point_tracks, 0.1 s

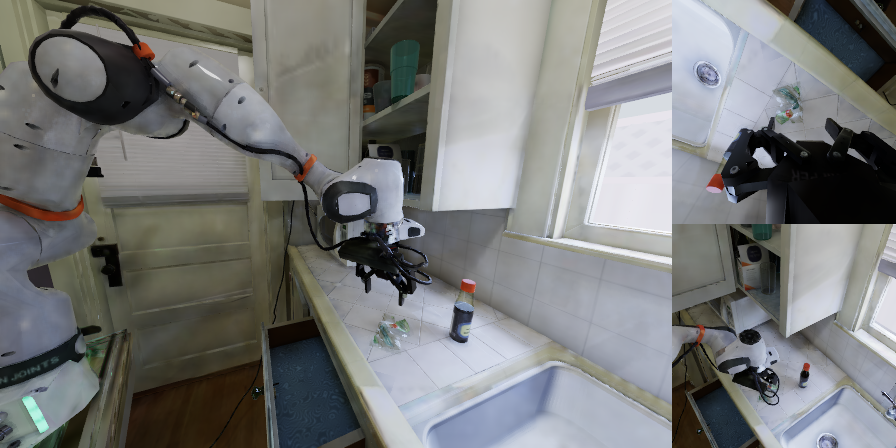R 124 190 546, 9 95 32, -78 -13 61, 88. Camera 415, 1 -98 -19
0: (383.4, 256.0, 0.508)
1: (404.9, 305.7, 0.513)
2: (365.9, 291.2, 0.579)

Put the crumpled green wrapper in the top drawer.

0: (386.1, 266.1, 0.511)
1: (407.6, 315.1, 0.517)
2: (368.0, 300.3, 0.581)
